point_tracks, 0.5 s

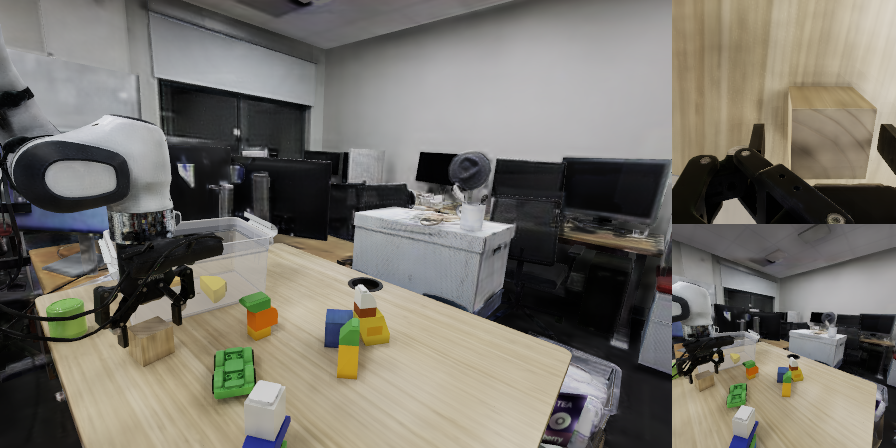R -310 184 548, -5 97 23, -59 16 -79, 82. Camera 356, 5 -97 -23
0: (146.2, 266.4, 0.520)
1: (181.4, 321.4, 0.588)
2: (118.2, 347.1, 0.507)

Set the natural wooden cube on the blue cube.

0: (146.0, 272.9, 0.521)
1: (168.7, 332.4, 0.571)
2: (133.4, 347.1, 0.526)
